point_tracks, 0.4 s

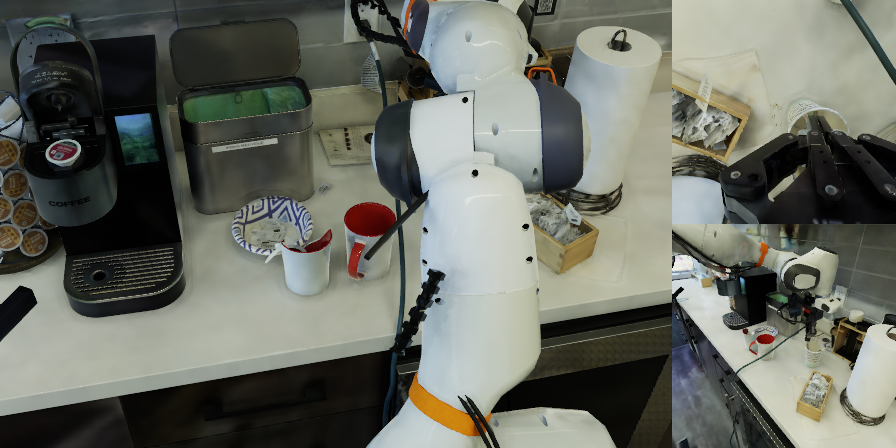R 217 -143 1363, -11 73 67, -88 -38 28, 5. Camera 974, 0 -75 -66
0: (473.7, 85.9, 1.282)
1: (464.9, 146.2, 1.359)
2: (451.9, 141.2, 1.366)

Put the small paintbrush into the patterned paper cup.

0: (474.1, 91.3, 1.299)
1: (463.6, 150.0, 1.377)
2: (453.3, 146.0, 1.382)
